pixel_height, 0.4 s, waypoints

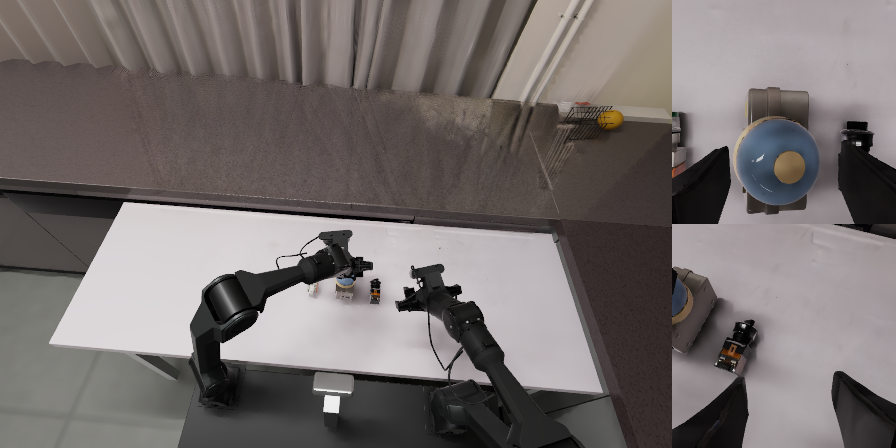R 221 841 387, -18 75 64, 96 -1 27, 47. L 43 899 473, 16 92 36, 99 -15 -8, 64. Camera 1015, 2 82 57, 100 -2 0

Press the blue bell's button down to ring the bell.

R417288174499500500501 L344266133494502516486
